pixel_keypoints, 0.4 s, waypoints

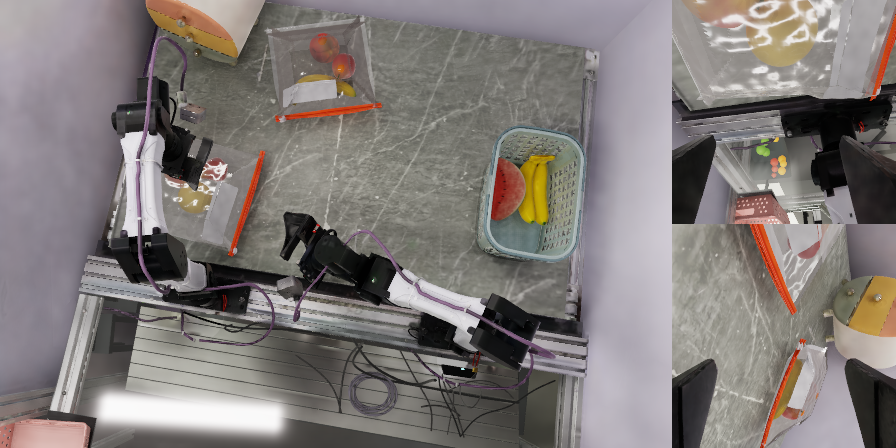R -83 15 1228, -77 -24 59, -40 -52 -75, 92. L -342 -100 1222, 3 20 98, 95 30 -9, 90. Camera 1371, 0 -20 -98

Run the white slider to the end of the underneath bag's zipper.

R505532503474531505448490502 L322404496366439497316415497
